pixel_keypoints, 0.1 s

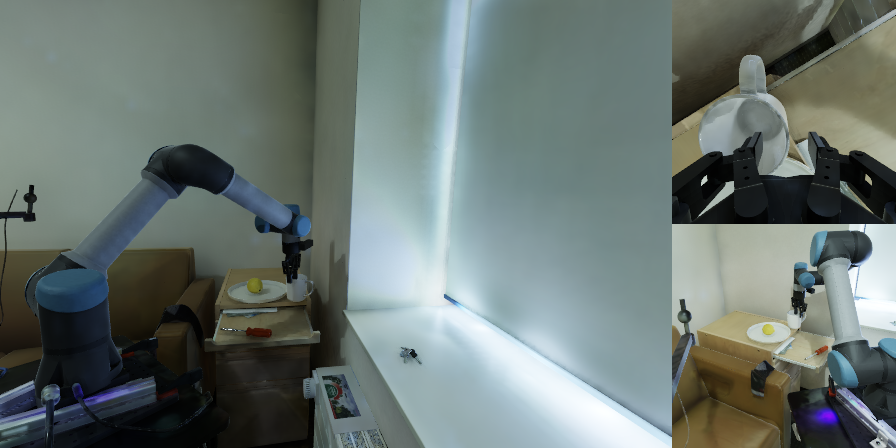R -182 221 1366, 0 98 18, -30 17 -94, 45. Camera 549, 2 -99 -13

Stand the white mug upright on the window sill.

R456540500460580496454585505
